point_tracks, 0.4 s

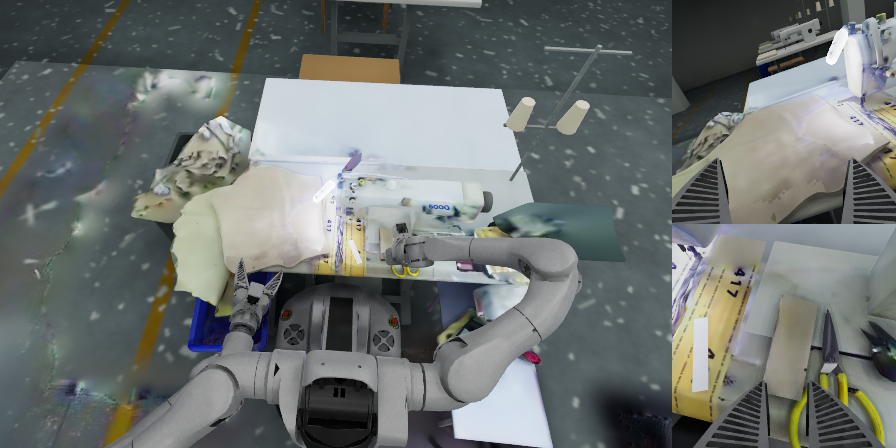R 197 110 1352, -9 11 99, 99 -13 10, 39. L -235 137 1179, 5 -60 80, 93 31 18, 118. Camera 1257, 2 -52 -85
0: (399.1, 253.4, 1.233)
1: (382.7, 255.7, 1.349)
2: (398.5, 253.4, 1.355)
10: (252.5, 296.4, 1.083)
11: (282.2, 273.9, 1.191)
12: (239.6, 261.0, 1.167)

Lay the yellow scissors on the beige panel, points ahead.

0: (415.2, 256.9, 1.230)
1: (397.7, 258.8, 1.347)
2: (414.0, 257.1, 1.352)
